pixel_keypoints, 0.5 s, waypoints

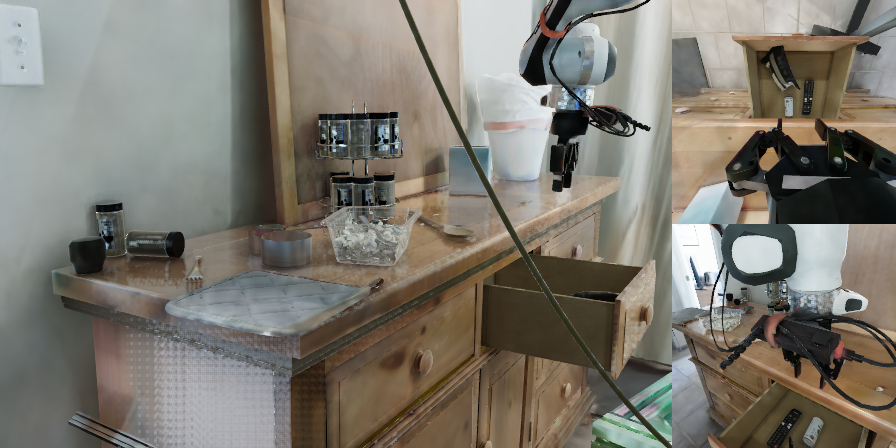R 506 -85 1444, -3 98 22, -56 17 -81, 60. Camera 547, 0 -98 -19

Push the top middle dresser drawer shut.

R731362494730440492721446495
